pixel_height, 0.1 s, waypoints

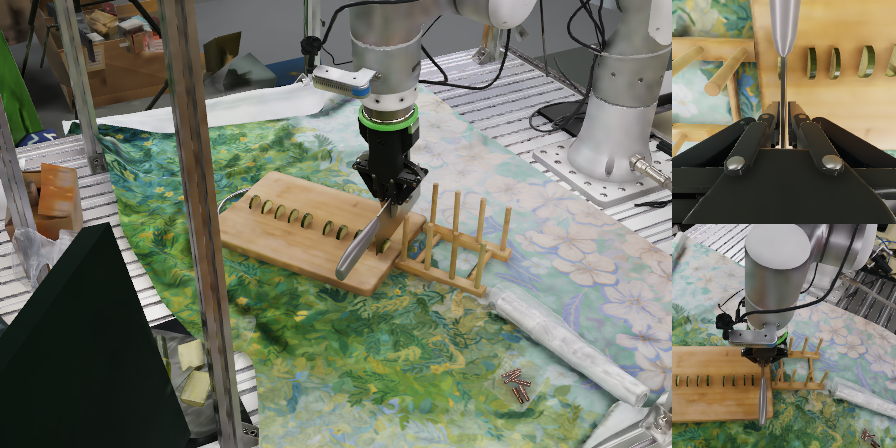R 94 755 1100, 7 99 10, -86 1 50, 5. Camera 845, 0 58 81, 100 0 0

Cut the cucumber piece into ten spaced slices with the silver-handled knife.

R389206094500500500495
